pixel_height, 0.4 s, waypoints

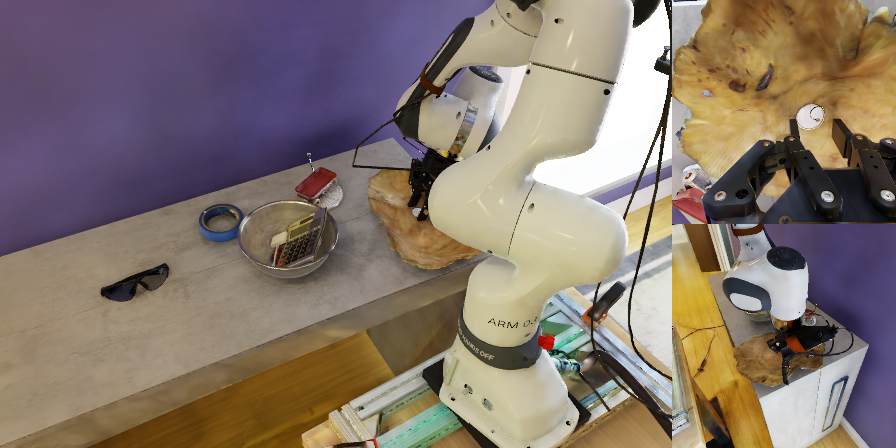R 179 999 1113, -29 96 -1, 41 11 -90, 38. Camera 1032, 0 68 73, 100 0 0

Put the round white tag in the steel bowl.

R417210025501500499499
